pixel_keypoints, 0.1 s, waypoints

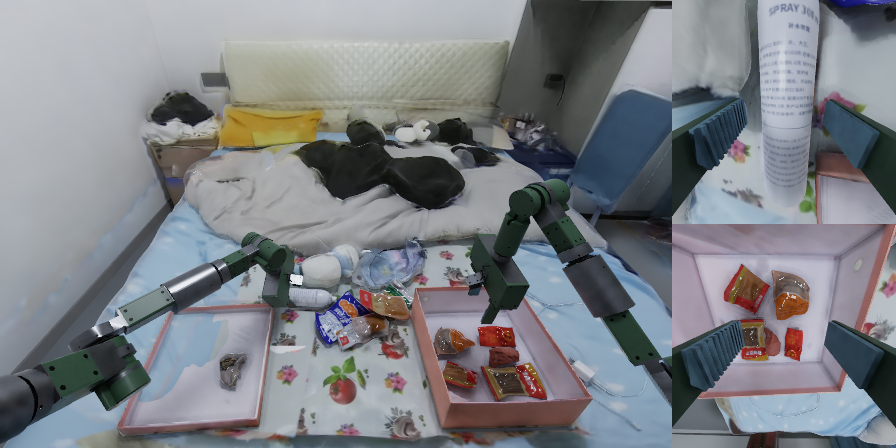R 338 188 746, -1 80 60, -2 -60 80, 75. L -128 206 960, 23 57 79, -7 81 -58, 71. Base. Camera 786, 0 -81 -59

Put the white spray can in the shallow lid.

R659565501651644504637599497 L443577504455623506460585500 B500500500
